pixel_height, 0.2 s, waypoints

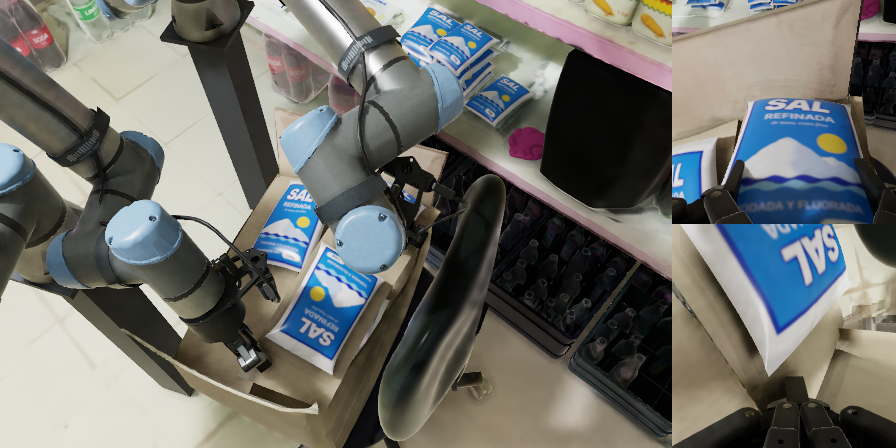R -188 845 299, 30 93 -20, 48 -33 -81, 0. L 4 799 526, 6 77 64, 87 27 -42, 73. Camera 1222, -8 84 53, 100 9 0

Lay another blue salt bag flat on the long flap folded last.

R262363377500500500501 L373226391501500501465
